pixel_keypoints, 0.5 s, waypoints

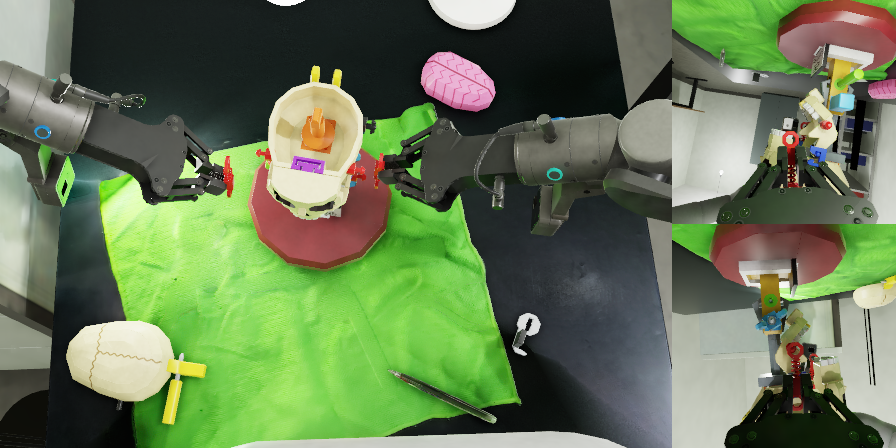R 53 -54 783, -87 5 50, -14 93 -34, 8. L -118 -43 776, 82 33 46, 9 -88 47, 8. Camera 891, 0 -31 -95

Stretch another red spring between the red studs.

R661402504547403500545430504 L268352500385408494382435500
